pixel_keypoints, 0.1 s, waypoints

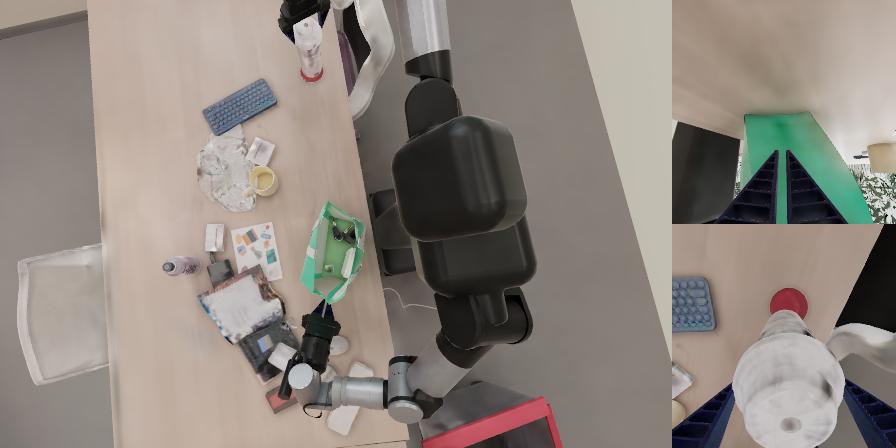R -90 -590 915, -2 8 100, 86 -51 6, 92. L -33 261 1000, 16 -58 80, -97 -24 2, 10. Camera 1094, 0 -10 -100

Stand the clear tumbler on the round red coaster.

R467176539460228535480213532 L483661499487613499494615500
